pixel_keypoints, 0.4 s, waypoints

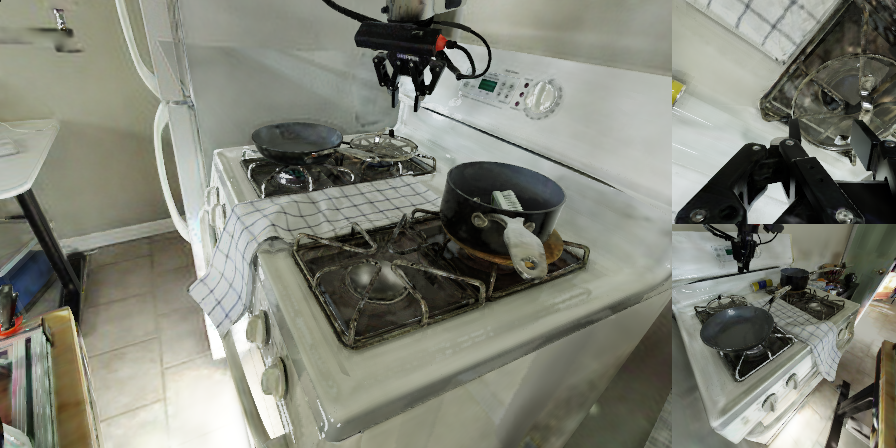R 144 -248 727, 9 66 74, -87 -31 39, 44. Camera 348, 4 -85 -53

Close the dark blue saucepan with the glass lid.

R551241606568325589541316599
